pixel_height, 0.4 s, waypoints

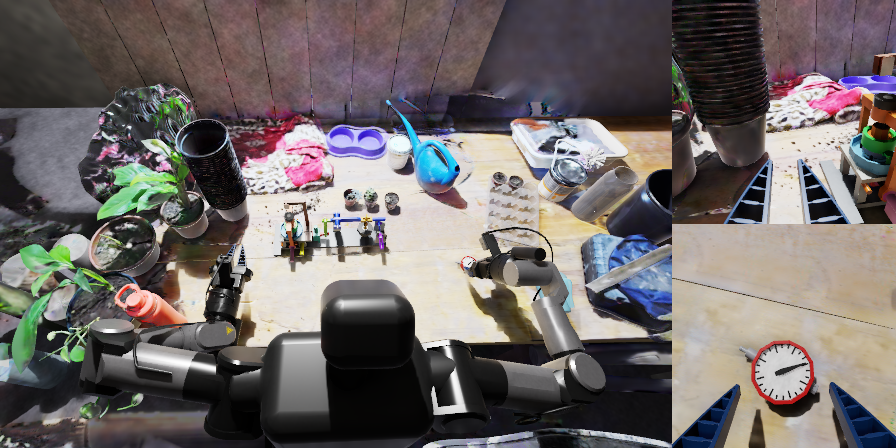R 482 1103 488, -15 86 48, 95 -1 31, 69. L -296 983 490, 6 6 100, 100 4 -6, 19. Camera 1154, 1 86 51, 100 -1 0

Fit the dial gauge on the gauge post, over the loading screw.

R470265026500499500501 L238249171500500500499
